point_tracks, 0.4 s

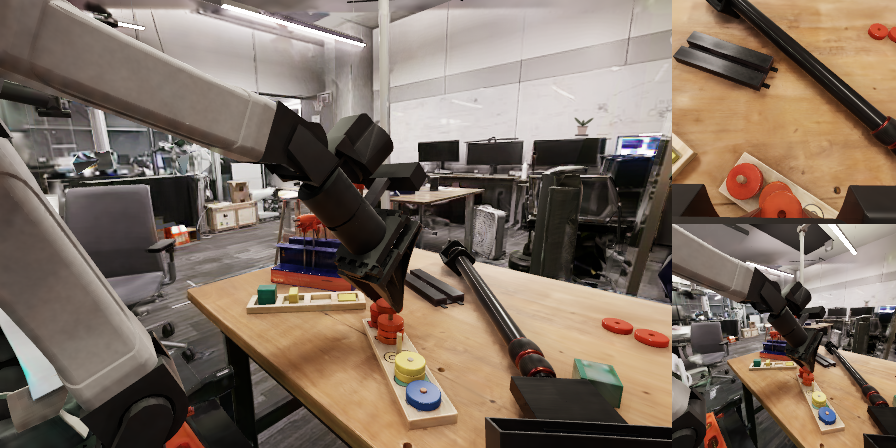R 68 106 456, 58 62 53, 62 9 -78, 32. Camera 276, -3 -98 -21
0: (334.4, 250.8, 0.392)
1: (371.9, 296.2, 0.476)
2: (400.0, 306.6, 0.435)

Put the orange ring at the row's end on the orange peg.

0: (336.2, 254.7, 0.398)
1: (381.2, 301.7, 0.469)
2: (391.4, 306.5, 0.453)
